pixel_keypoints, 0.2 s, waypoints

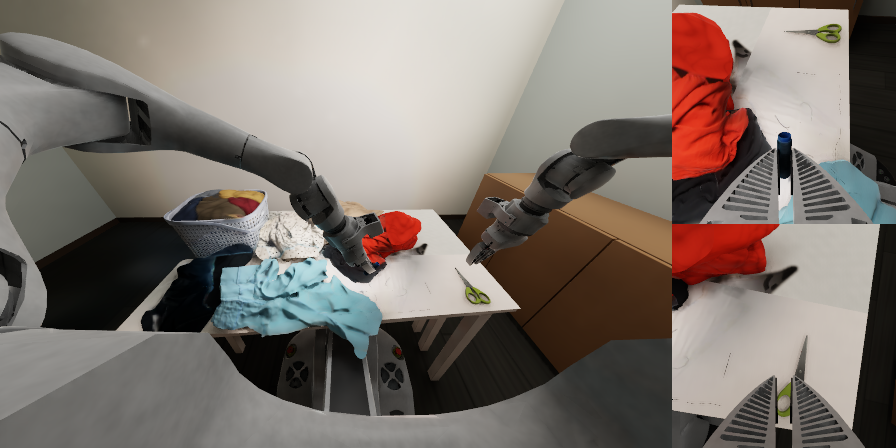R 458 122 626, -5 68 73, 97 -13 18, 16. L 112 141 613, 46 59 67, 25 64 -73, 14. Base. Camera 583, -1 -83 -56

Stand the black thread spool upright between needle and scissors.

R661521500631556499642553502 L528539503545568508542559496 B500500500
